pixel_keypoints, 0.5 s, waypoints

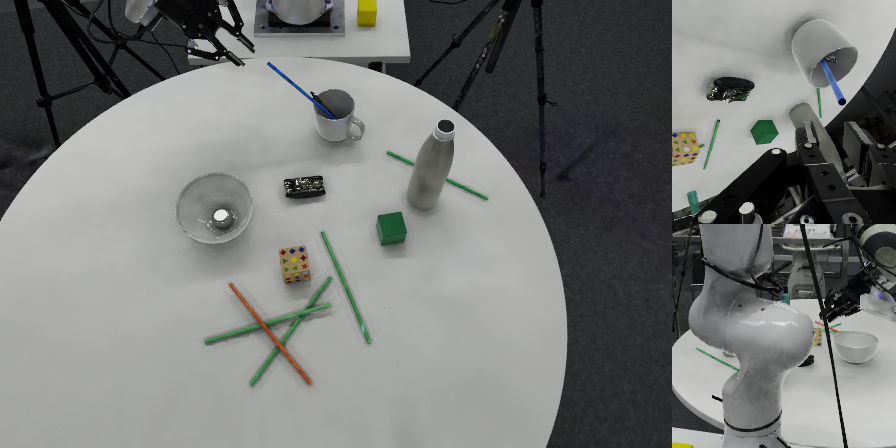R -176 -324 823, 69 48 55, 62 -78 -8, 28. Camera 828, -1 -45 -89

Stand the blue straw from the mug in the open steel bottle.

R362159513410245495425214497
